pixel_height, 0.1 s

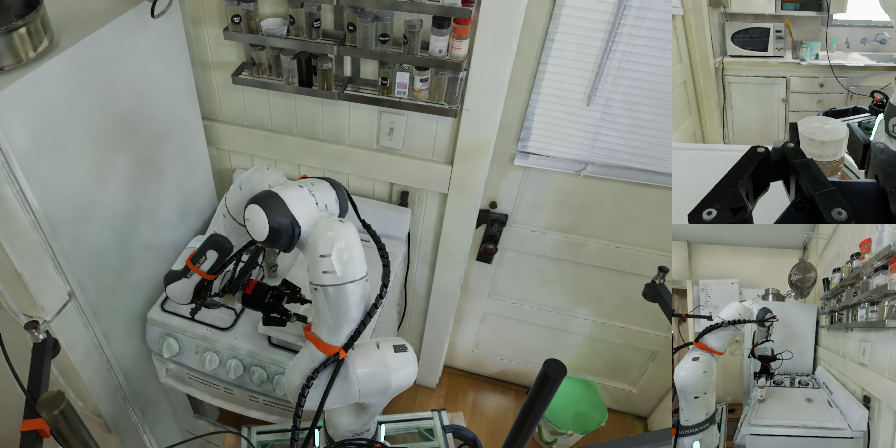R -72 1059 829, 95 6 -31, -31 0 -95, 43. Camera 1236, 0 68 73, 100 0 0

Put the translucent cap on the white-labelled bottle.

R306311176500500500460
